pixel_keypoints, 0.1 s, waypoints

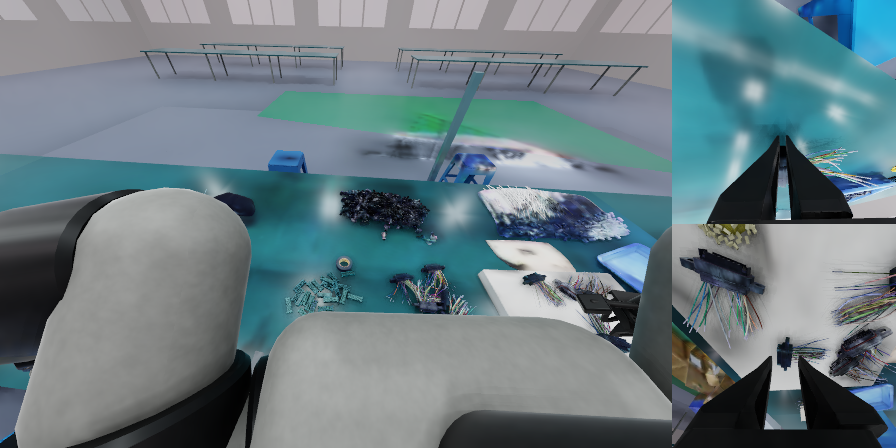R 715 266 487, 14 73 67, 29 -68 67, 32. L -573 352 525, -22 58 79, -94 9 -33, 7. Base. Camera 650, 1 -69 -73

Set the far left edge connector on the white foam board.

R803620501771669491749633508 L252676439283684450292681446 B499501500
